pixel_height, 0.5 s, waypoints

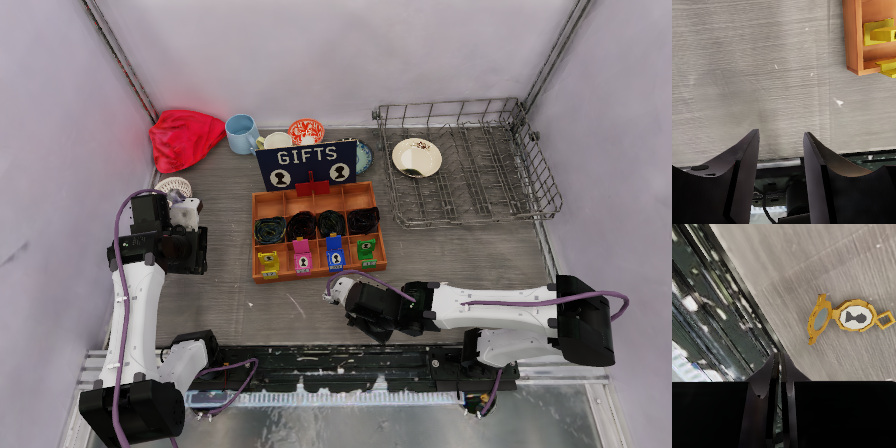R 60 898 235, -39 90 19, 47 2 88, 0. L -333 805 359, 4 89 46, 100 0 -9, 33. Camera 978, -2 87 50, 100 2 0

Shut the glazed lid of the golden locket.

R372329056501502498501 L197254193515508499499
